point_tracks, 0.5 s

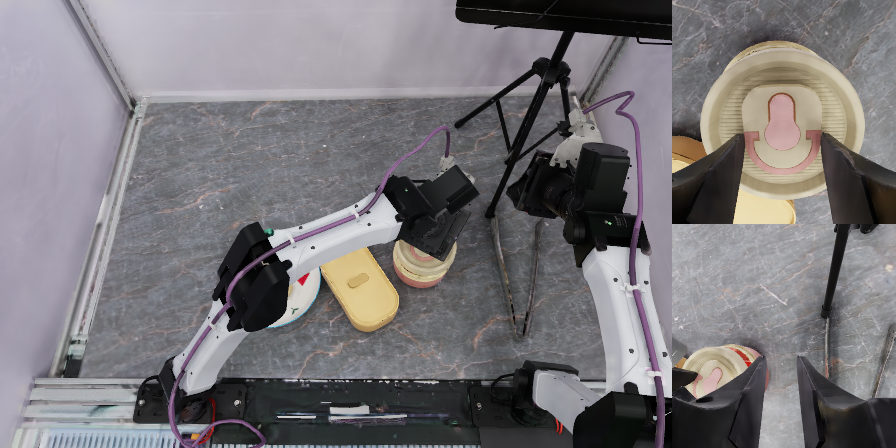R 320 -61 880, -16 -44 89, 96 12 24, 25. L 173 35 964, 32 8 95, 83 46 -31, 54. Camera 969, -3 -49 -87
0: (557.8, 218.4, 0.773)
1: (508.6, 187.2, 0.874)
2: (531.2, 190.8, 0.885)
10: (416.1, 239.2, 0.850)
11: (444.0, 251.6, 0.952)
12: (409.5, 233.0, 0.975)

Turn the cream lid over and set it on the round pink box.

0: (557.8, 218.4, 0.773)
1: (508.7, 187.2, 0.874)
2: (531.1, 190.8, 0.885)
10: (416.0, 239.6, 0.858)
11: (441.0, 250.1, 0.962)
12: (410.0, 232.9, 0.982)
